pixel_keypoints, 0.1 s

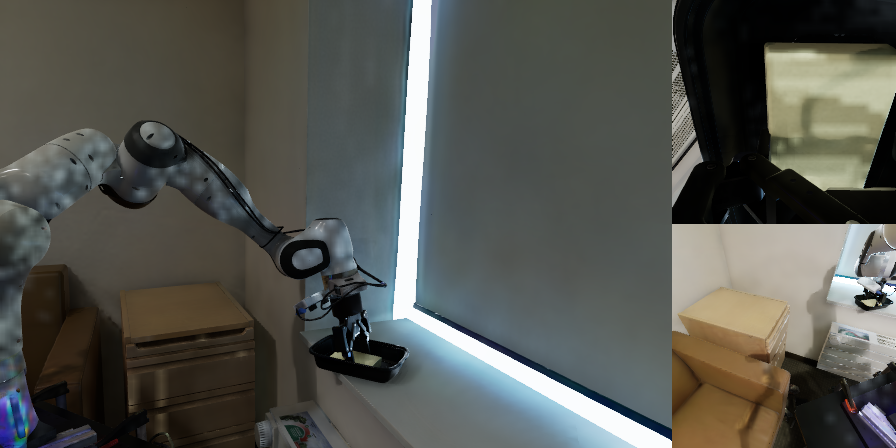R 55 327 1114, 21 98 2, 45 -12 88, 86. Camera 530, 2 -99 -13

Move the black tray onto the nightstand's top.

R506604498507689500525668494
